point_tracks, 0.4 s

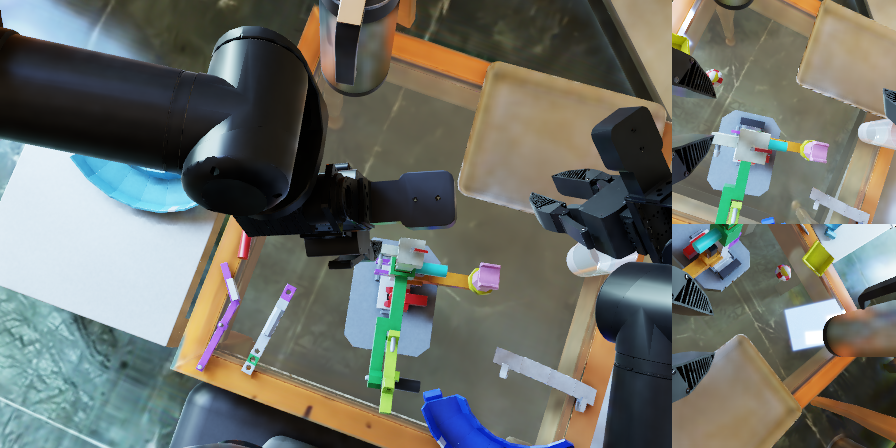R 253 -34 862, -38 -20 90, 79 -58 20, 30. L 37 3 832, 30 10 95, 2 99 -11, 31. Camera 1086, 0 -19 -98
0: (627.3, 213.6, 0.754)
1: (536.2, 207.2, 0.857)
2: (567.5, 182.6, 0.868)
10: (336.5, 215.0, 0.718)
11: (369.0, 249.3, 0.829)
12: (367.7, 204.5, 0.835)

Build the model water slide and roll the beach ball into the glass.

0: (627.3, 213.6, 0.754)
1: (536.2, 207.3, 0.857)
2: (567.6, 182.6, 0.868)
10: (301.0, 222.0, 0.744)
11: (340.3, 246.8, 0.856)
12: (331.6, 204.6, 0.861)
